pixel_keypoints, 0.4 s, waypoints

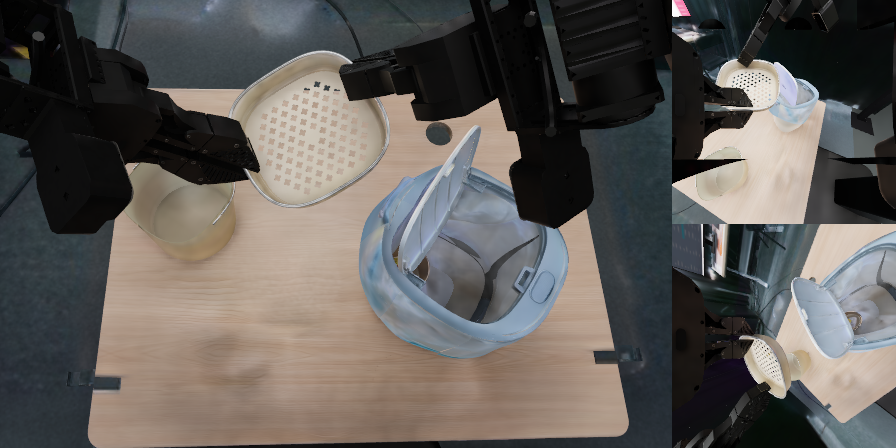R 22 -141 510, -46 -18 87, -81 48 -34, 7. L -91 -60 514, 58 14 80, -72 55 42, 7. Camera 838, 5 -34 -94

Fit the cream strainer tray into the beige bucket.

R603264497541267504504294493 L296351498399415495413397501
